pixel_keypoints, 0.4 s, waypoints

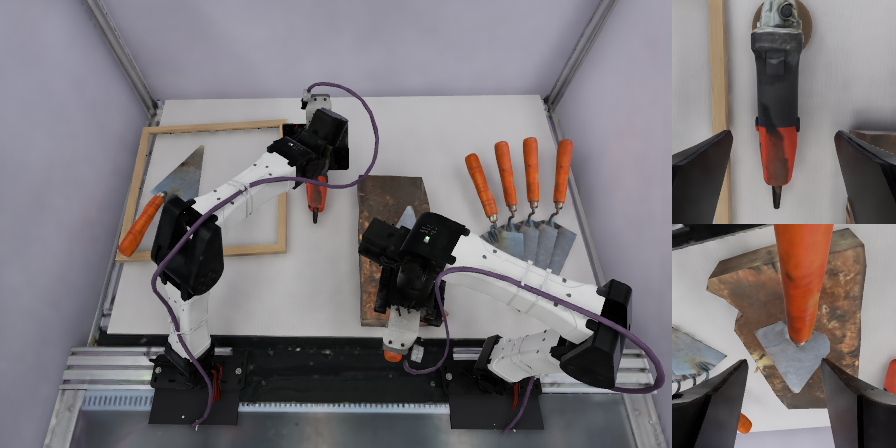R 139 120 817, 2 52 86, -97 -19 13, 61. L -43 -158 1000, -2 -39 92, 100 -3 1, 87. Camera 964, -3 -47 -88

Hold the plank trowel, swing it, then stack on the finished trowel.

R573554492585598497545590493 L475399521502376514454378518
